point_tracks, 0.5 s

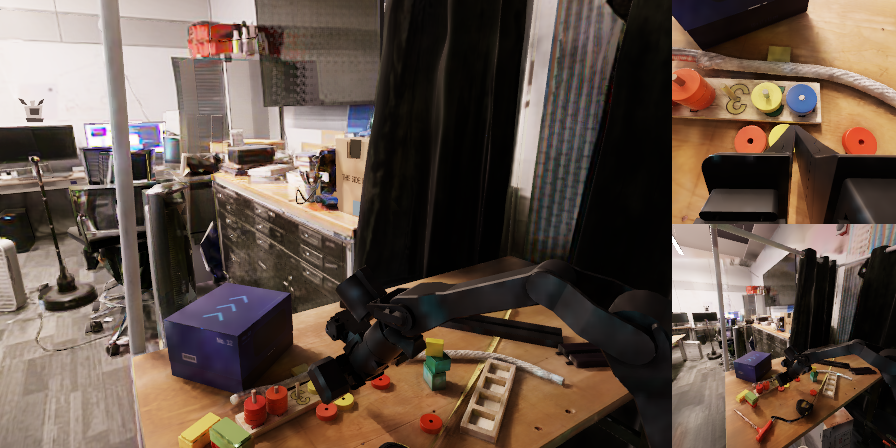R 19 273 738, -36 64 68, 79 -18 59, 0. Camera 506, -2 -96 -27
0: (376.4, 349.9, 0.657)
1: (342.6, 382.1, 0.732)
2: (351.4, 377.6, 0.744)

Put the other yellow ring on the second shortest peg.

0: (374.9, 360.1, 0.660)
1: (341.7, 390.9, 0.736)
2: (350.6, 386.3, 0.748)
